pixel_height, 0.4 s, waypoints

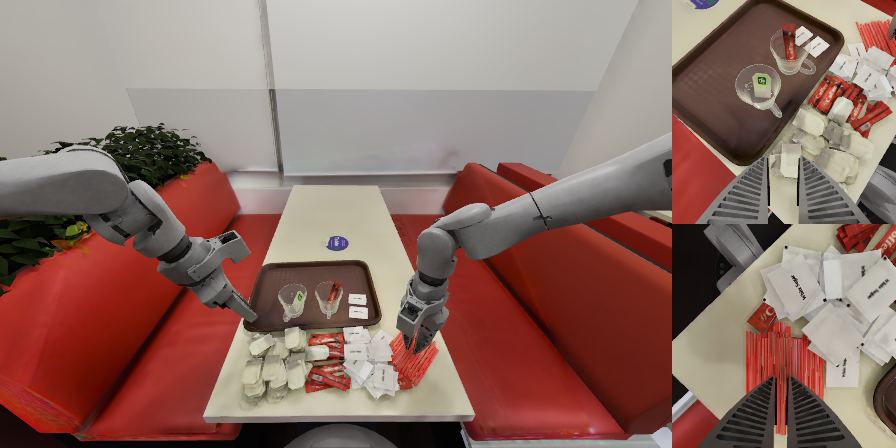R 202 596 395, 0 100 0, -74 0 68, 11. L -209 481 410, 28 93 24, 64 0 -76, 33. Base. Camera 637, 0 50 87, 100 -1 0

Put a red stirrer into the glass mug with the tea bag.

R413348033500500500501 L248311156499500500501 B500500501
